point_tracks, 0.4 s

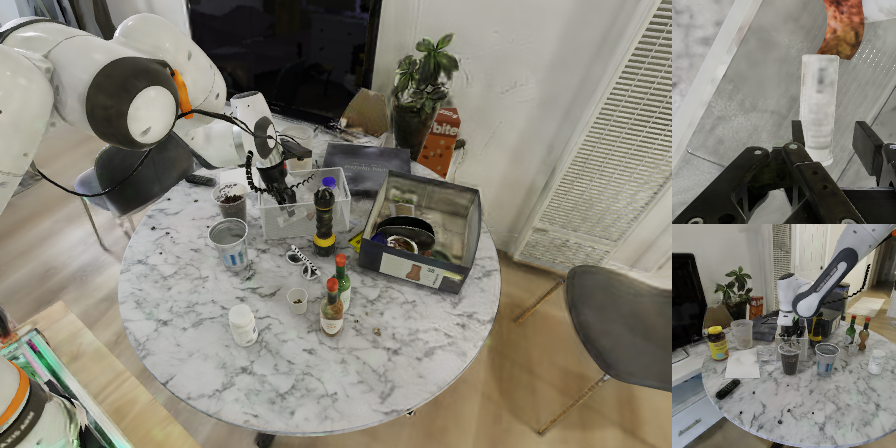R -143 -42 1052, 20 75 63, 61 41 -68, 42. Camera 762, 2 -72 -70
0: (274.5, 175.5, 0.976)
1: (281.7, 205.7, 1.073)
2: (292.7, 213.7, 1.031)

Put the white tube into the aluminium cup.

0: (276.6, 180.6, 0.997)
1: (284.2, 209.6, 1.094)
2: (294.7, 217.8, 1.052)
